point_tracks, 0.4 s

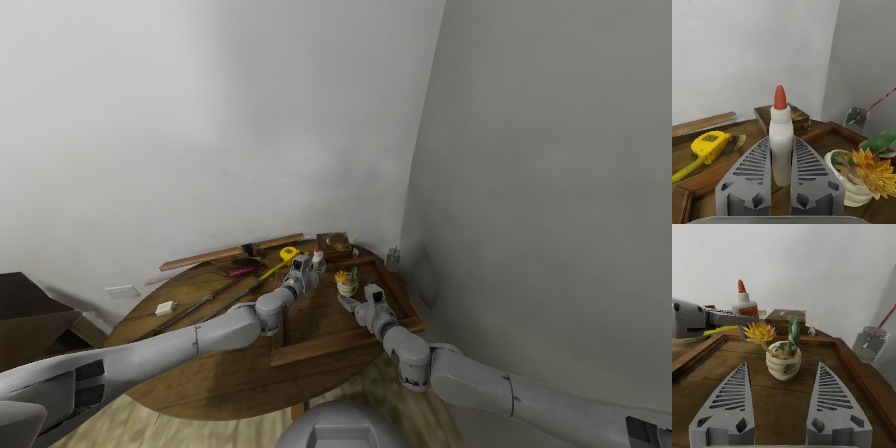R 72 259 726, -29 -11 95, 95 -18 27, 119. L -72 167 802, 30 -19 94, 95 17 -27, 37. Base. Camera 706, 0 -84 -54
0: (368.7, 307.5, 0.612)
1: (337.6, 296.1, 0.708)
2: (370.7, 286.2, 0.745)
10: (306.5, 275.8, 0.690)
11: (325.3, 264.7, 0.794)
12: (312.9, 261.7, 0.810)
base: (0.000, 0.000, 0.000)

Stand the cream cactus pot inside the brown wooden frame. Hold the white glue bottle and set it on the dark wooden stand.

0: (371.4, 308.2, 0.593)
1: (340.1, 296.0, 0.690)
2: (371.8, 286.6, 0.725)
10: (309.0, 274.4, 0.688)
11: (326.9, 263.5, 0.792)
12: (317.0, 260.8, 0.806)
